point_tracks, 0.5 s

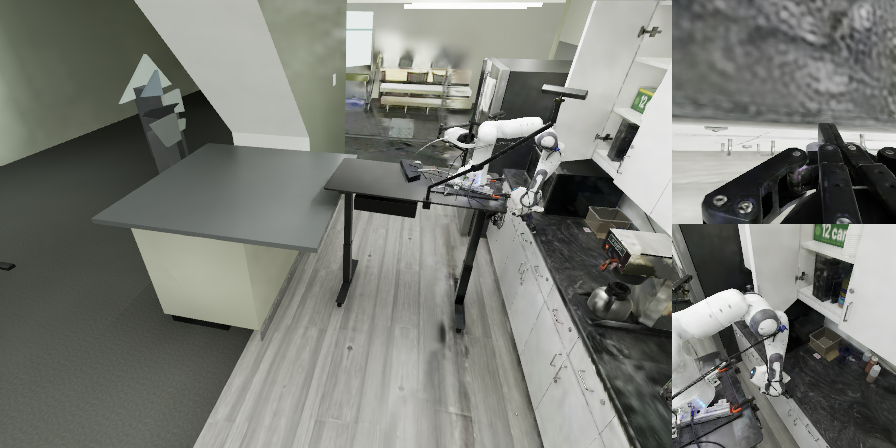R 1371 72 2349, 44 90 7, -21 18 -96, 0. Camera 1355, 0 -84 -54
0: (527.8, 218.9, 2.340)
1: (534.3, 234.2, 2.359)
2: (535.3, 234.8, 2.339)

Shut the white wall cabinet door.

0: (524.8, 203.4, 2.290)
1: (528.4, 219.9, 2.316)
2: (529.4, 220.5, 2.297)
